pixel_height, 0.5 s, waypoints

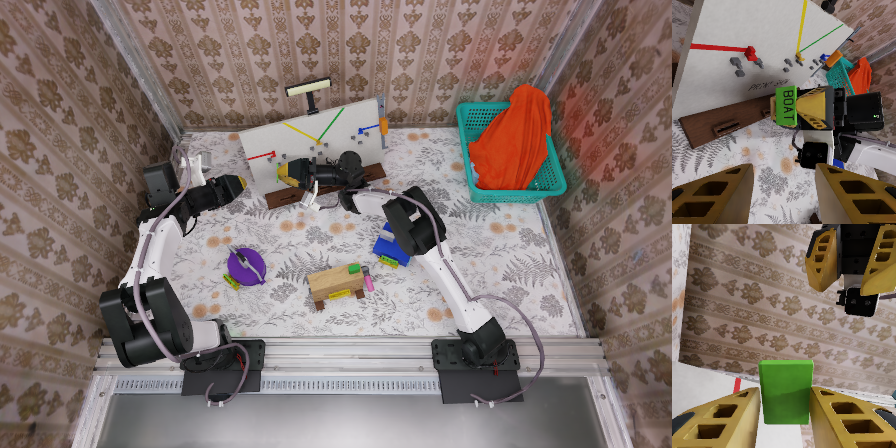R -164 782 599, -98 -17 -7, 18 -93 -32, 27. L -256 729 526, 65 40 65, 67 -71 -24, 34. Camera 949, -2 87 49, 100 3 0

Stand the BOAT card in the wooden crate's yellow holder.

R280175169502497501490 L238185220501500500500
